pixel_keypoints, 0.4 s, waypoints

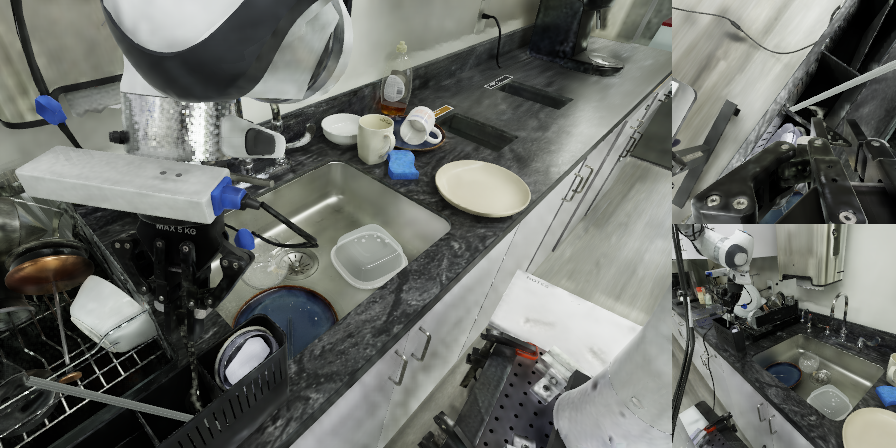R -152 100 384, -10 95 30, -98 -15 13, 18. Camera 565, 3 -75 -66

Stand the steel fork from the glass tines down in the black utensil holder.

R346474498358648501339643495
